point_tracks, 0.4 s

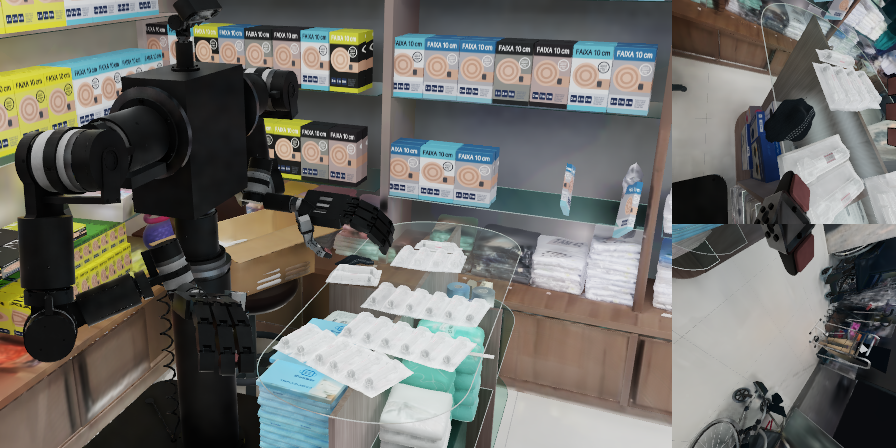R -212 283 1457, 87 45 -21, -36 30 -88, 117, tips -37 84 167, 68 210 227, 66 238 202, 64 257 170. L 16 75 2147, 27 87 -42, -91 9 -40, 117, tips -34 -91 164, 55 -219 212, 49 -244 186, 46 -262 153. Camera 873, 0 -94 -34
0: (179.3, 337.7, 1.481)
1: (245.5, 351.3, 1.517)
2: (211.5, 383.6, 1.396)
3: (-0.037, 0.084, 0.167)
4: (0.068, 0.210, 0.227)
5: (0.066, 0.238, 0.202)
6: (0.064, 0.257, 0.170)
10: (330.7, 214.2, 2.197)
11: (320.0, 252.1, 2.120)
12: (362.6, 247.2, 2.175)
13: (-0.034, -0.091, 0.164)
14: (0.055, -0.219, 0.212)
15: (0.049, -0.244, 0.186)
16: (0.046, -0.262, 0.153)

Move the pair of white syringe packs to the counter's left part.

5: (0.065, 0.238, 0.202)
10: (331.6, 220.0, 2.201)
11: (321.0, 258.0, 2.124)
12: (363.6, 253.0, 2.179)
15: (0.050, -0.245, 0.186)
16: (0.047, -0.262, 0.153)
